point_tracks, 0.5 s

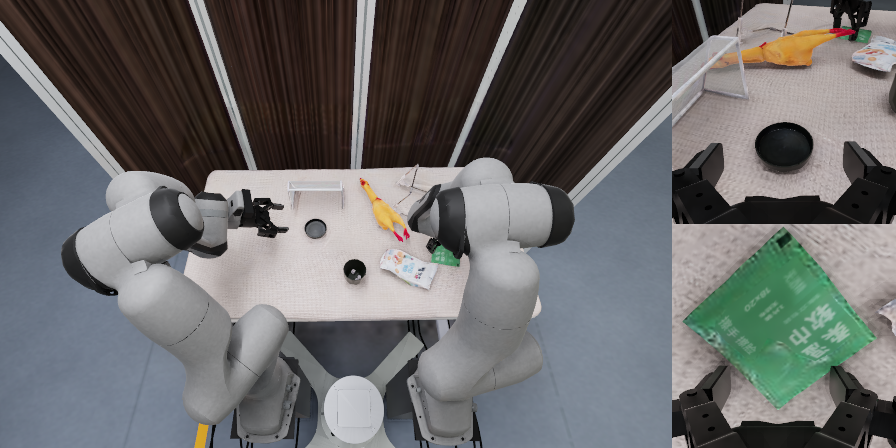R 371 73 1221, 1 52 85, -80 52 -30, 72. L -176 -19 1154, 86 5 50, 25 82 -51, 85. Camera 1099, -1 -52 -85
0: (448.5, 227.0, 1.119)
1: (448.5, 237.5, 1.235)
2: (430.4, 251.2, 1.207)
10: (248.8, 216.2, 1.094)
11: (286.7, 231.2, 1.127)
12: (281.3, 206.0, 1.181)

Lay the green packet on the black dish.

0: (465.6, 233.3, 1.107)
1: (462.2, 242.0, 1.226)
2: (447.7, 258.8, 1.192)
10: (241.9, 213.9, 1.072)
11: (280.8, 229.4, 1.106)
12: (275.6, 203.8, 1.159)
